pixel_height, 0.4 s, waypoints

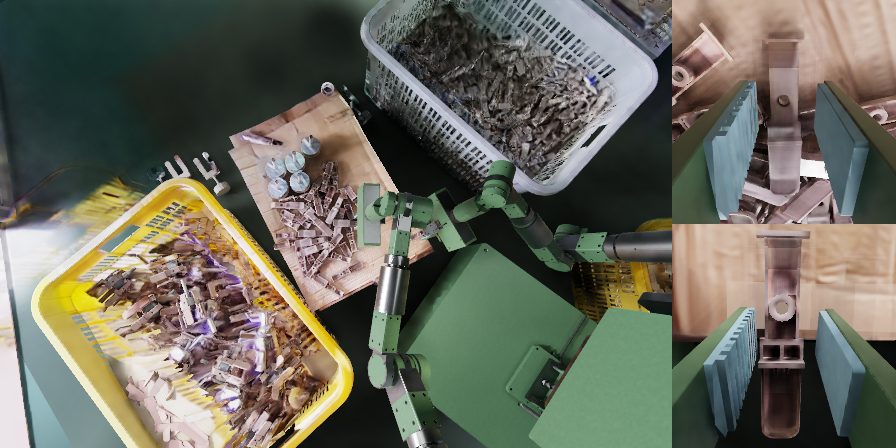R 263 966 107, -29 95 -15, -48 0 88, 30. L 70 943 130, -14 99 0, -1 0 -100, 28. Camera 1309, 0 99 13, 100 0 0

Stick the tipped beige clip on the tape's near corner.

R428230361500500500497 L357223347500500498501
